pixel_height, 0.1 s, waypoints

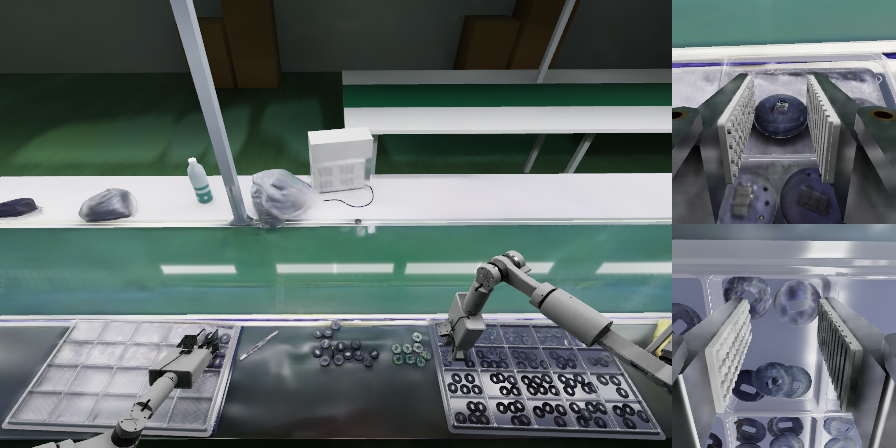R 306 842 410, 0 100 0, 2 0 100, 35. L -362 838 451, 4 56 83, 100 0 -5, 27. Base. Camera 875, 0 68 74, 100 0 0

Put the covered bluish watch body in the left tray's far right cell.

R450349034500500500500 L209336035499501499496 B500500500
